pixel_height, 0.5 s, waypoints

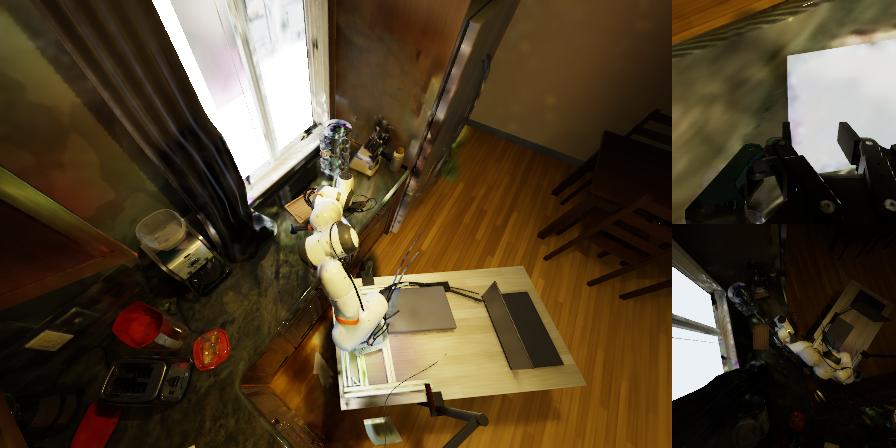R 51 1218 840, 1 100 -2, -83 0 -56, 49. Camera 1267, 0 84 54, 100 0 0

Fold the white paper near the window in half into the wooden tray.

R343216044503498501501
